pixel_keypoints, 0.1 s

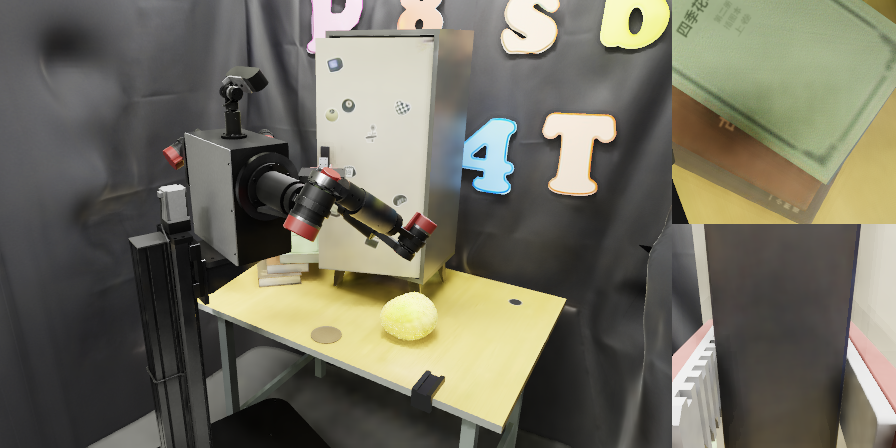R -35 -183 1630, 6 -40 92, 100 3 -5, 30. L -184 -80 1964, 26 82 51, 61 27 -75, 70. Camera 902, 0 -94 -34

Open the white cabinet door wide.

R487436491483418491495418492 L444431500460474500448466500
